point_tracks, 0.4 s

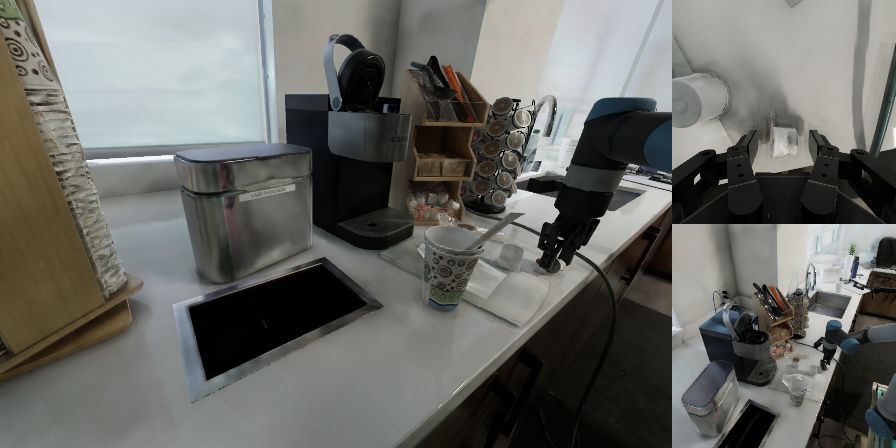R 457 74 558, -4 91 40, 93 -11 34, 50. Camera 305, 3 -91 -40
0: (579.8, 205.1, 0.509)
1: (545.3, 262.4, 0.546)
2: (567.3, 257.0, 0.570)

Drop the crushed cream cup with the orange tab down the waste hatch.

0: (580.1, 206.6, 0.510)
1: (545.5, 263.7, 0.546)
2: (567.5, 258.2, 0.570)
